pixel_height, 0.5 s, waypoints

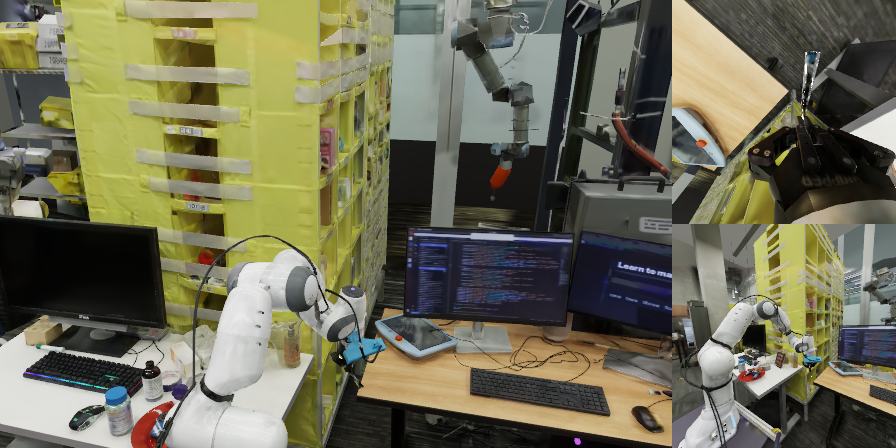R 40 1032 1425, -2 97 23, -90 8 -43, 8. Camera 1107, 0 34 94, 100 0 0

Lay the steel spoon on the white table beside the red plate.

R294383098503548498492
